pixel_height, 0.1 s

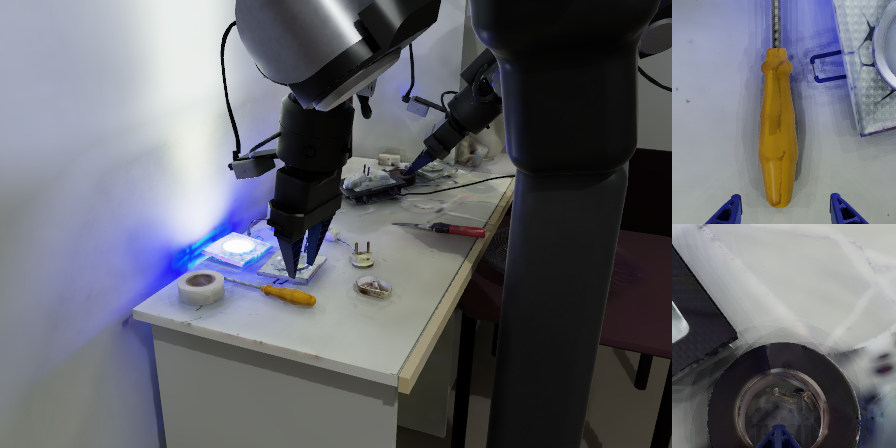R 150 420 1303, -70 70 15, 20 -1 98, 0. L -48 383 783, -16 98 14, 52 -3 85, 41. Camera 444, 0 38 92, 100 0 0

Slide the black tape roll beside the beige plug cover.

R416178021499493499500 L301265061500500500501
